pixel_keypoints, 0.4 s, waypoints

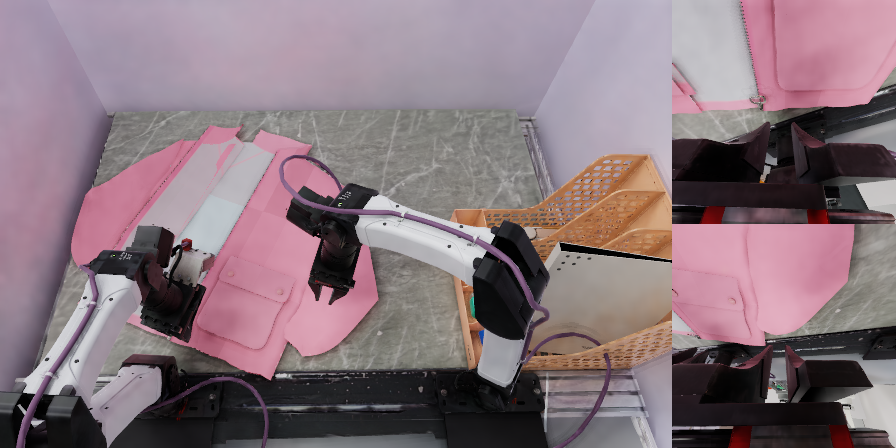R -19 132 878, -12 50 86, 96 28 -3, 21. L -298 203 883, 12 43 89, 94 25 -24, 35. Camera 937, 2 -52 -86

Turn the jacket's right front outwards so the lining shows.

R537529485512572483532577488 L320634525359658528337647524
